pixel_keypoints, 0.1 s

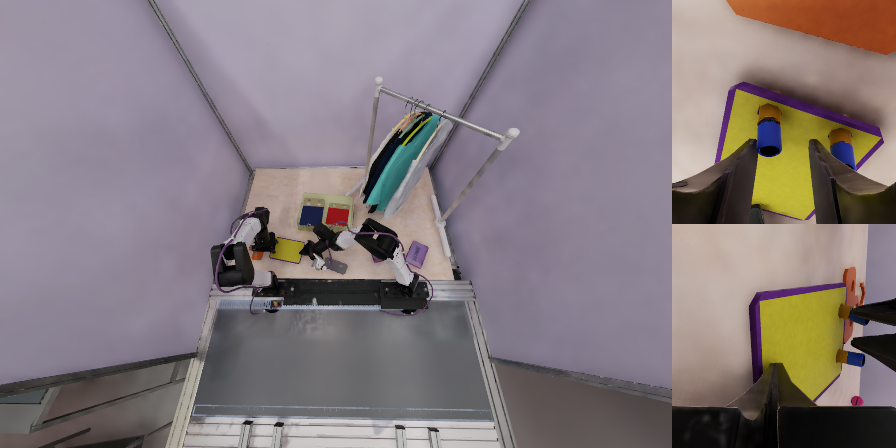R -173 150 996, -79 57 22, -54 -50 -68, 0. L -316 120 984, -18 56 81, -15 -83 54, 37. Camera 962, -3 -47 -88

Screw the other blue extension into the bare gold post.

R484526502469546505466544505 L435518499436532492436543499
